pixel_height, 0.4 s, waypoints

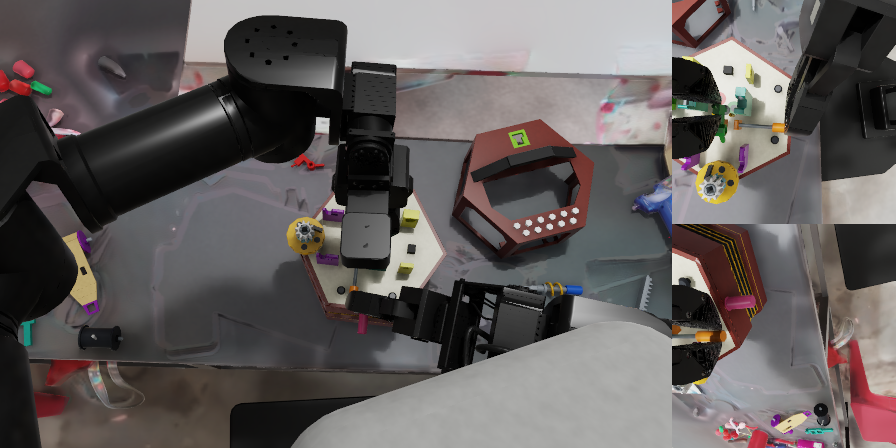R 27 765 138, -60 76 26, -76 -64 10, 11. L 48 715 222, 6 98 -18, -100 7 7, 10. Camera 914, 0 95 31, 100 0 0

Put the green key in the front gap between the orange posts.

R356303150500500500489 L375238188500502500490
